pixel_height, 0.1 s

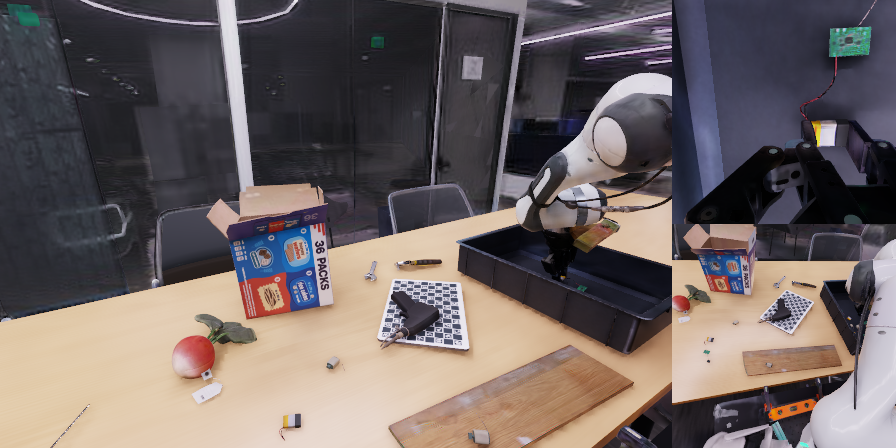R 655 478 872, 23 97 8, -86 24 -45, 30. Camera 506, -1 32 95, 100 2 0

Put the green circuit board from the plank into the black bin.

R560276029499500500475
